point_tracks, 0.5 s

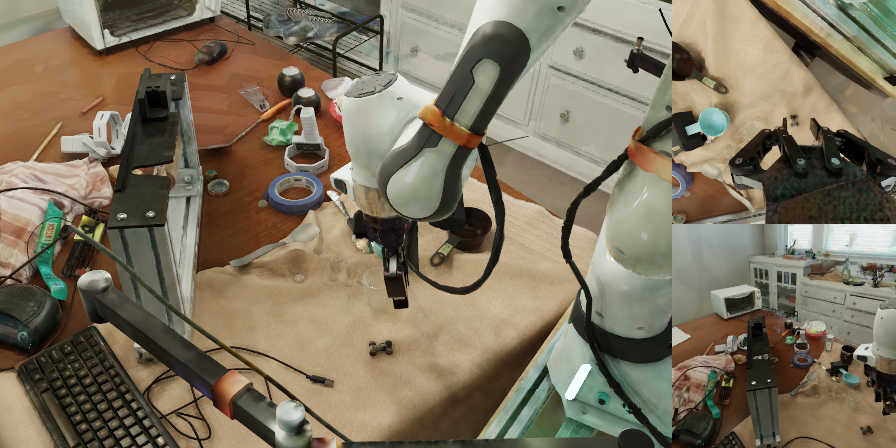R 97 100 1138, 16 80 58, -10 60 -79, 44. Camera 948, 0 -76 -65
0: (391.9, 227.5, 1.068)
1: (401.7, 277.1, 1.164)
2: (400.5, 305.9, 1.113)

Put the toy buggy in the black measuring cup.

0: (374.5, 249.0, 1.088)
1: (384.2, 296.8, 1.183)
2: (386.4, 323.3, 1.136)
